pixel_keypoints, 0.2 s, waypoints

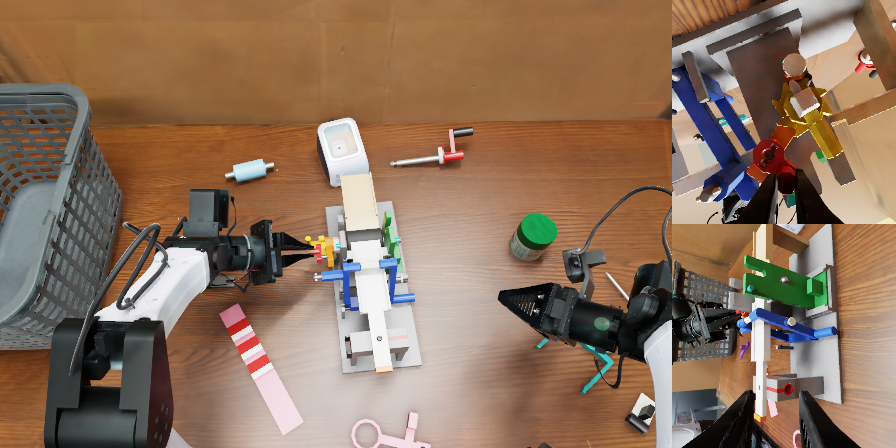R 259 114 694, -75 -18 63, 54 37 75, 27. L -51 48 805, 85 2 52, -8 -98 17, 10. Camera 866, -1 -48 -88

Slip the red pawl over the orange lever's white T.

R762652500669608497677619502 L408544500474533499474550501
